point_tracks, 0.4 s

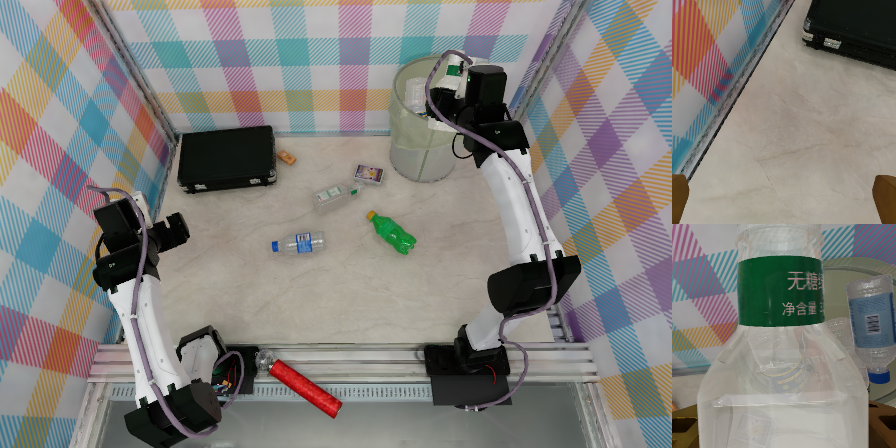R 250 -279 821, -7 -57 82, 99 8 13, 54. L -406 19 823, -29 -21 94, 91 -37 19, 92. Camera 970, -2 -50 -87
0: (467.5, 116.5, 0.723)
1: (432.3, 96.5, 0.816)
2: (463.9, 100.8, 0.826)
10: (143.0, 246.6, 0.711)
11: (178.7, 223.0, 0.834)
12: (128.5, 241.9, 0.812)

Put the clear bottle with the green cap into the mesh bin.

0: (475.5, 86.5, 0.730)
1: (448.2, 61.0, 0.811)
2: (470.1, 62.6, 0.816)
10: (143.1, 246.6, 0.711)
11: (178.9, 223.0, 0.834)
12: (128.4, 242.0, 0.812)
